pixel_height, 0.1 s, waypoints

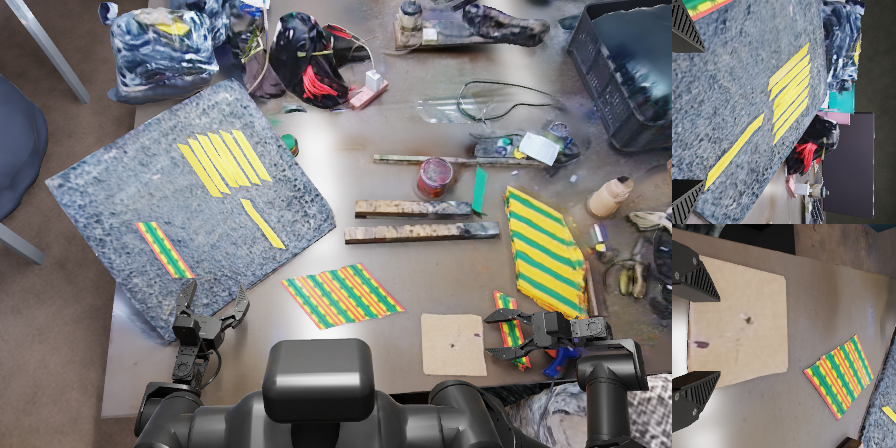R 385 1256 264, -77 64 5, 7 0 100, 67. L -282 1163 383, 9 28 96, 100 0 -10, 108. Camera 1301, 0 91 42, 100 0 0

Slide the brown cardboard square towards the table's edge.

R489338037500497499499
